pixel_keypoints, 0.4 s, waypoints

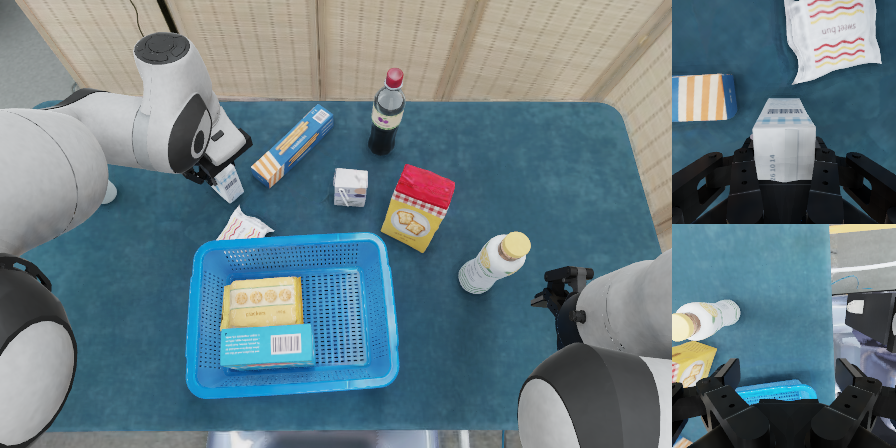R 250 142 523, -1 35 94, -10 93 -35, 85. L -231 -104 859, -2 38 93, -69 67 -29, 36. Camera 855, 1 -36 -93

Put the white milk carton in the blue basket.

R746553631696536601700649607 L364346383378409406386401393
